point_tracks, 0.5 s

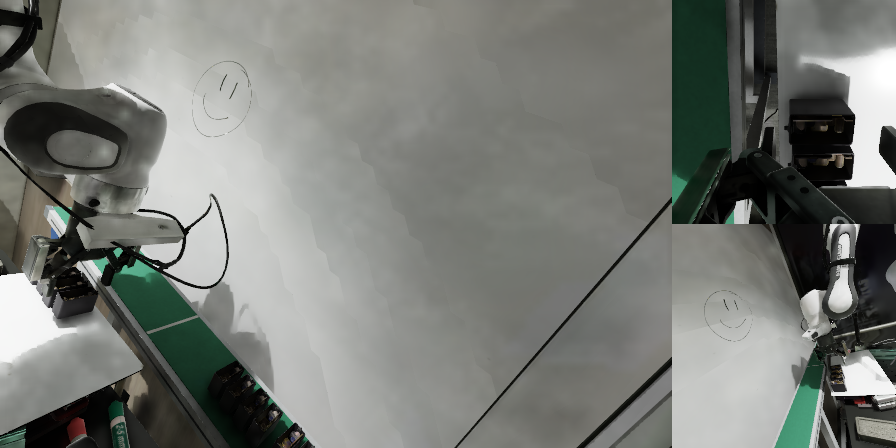R -450 110 472, -46 86 21, -40 0 -92, 77. Camera 511, 45 -86 -23
0: (98.2, 228.1, 0.447)
1: (111.0, 281.5, 0.516)
2: (39.8, 293.7, 0.427)

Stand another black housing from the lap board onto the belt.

0: (98.3, 232.8, 0.450)
1: (110.8, 285.4, 0.518)
2: (40.5, 298.4, 0.430)
